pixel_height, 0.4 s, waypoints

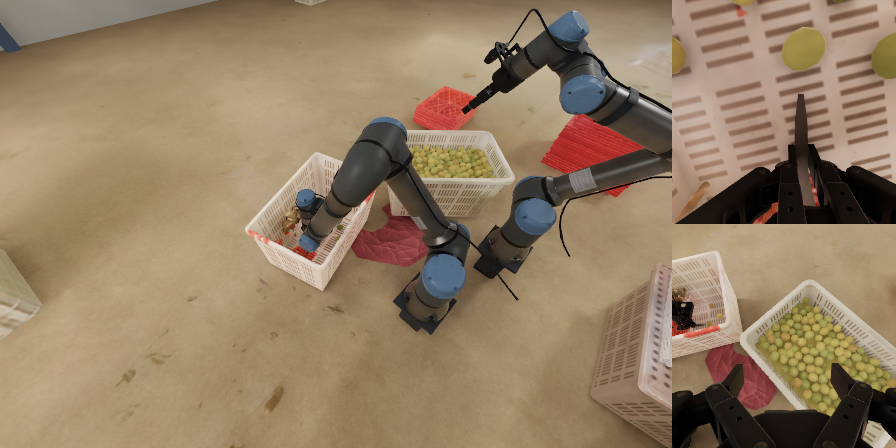R 460 495 876, -38 86 34, 69 2 73, 88. L -103 1077 697, 5 100 -4, 75 -6 -66, 14. Camera 1096, 0 80 60, 100 0 0

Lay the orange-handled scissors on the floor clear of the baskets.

L314239049500500500486
